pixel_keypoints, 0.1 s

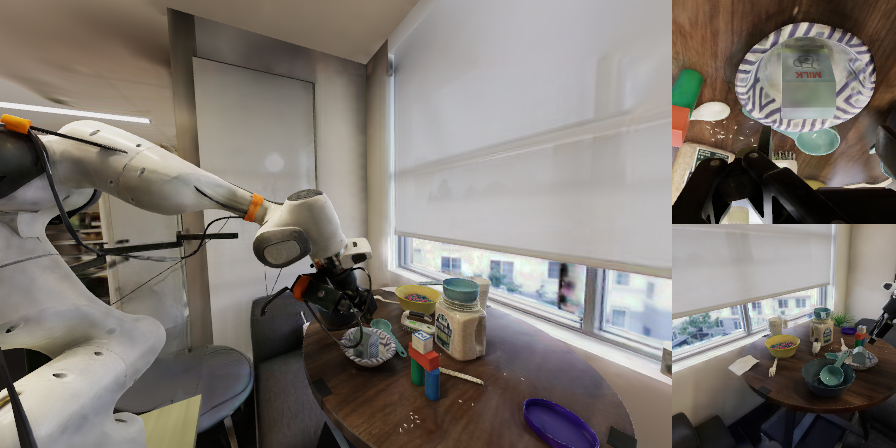R 54 235 549, 34 85 39, -70 -5 71, 77. Camera 403, -2 -100 -7

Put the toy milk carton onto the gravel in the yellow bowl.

R503587486532650486506631481
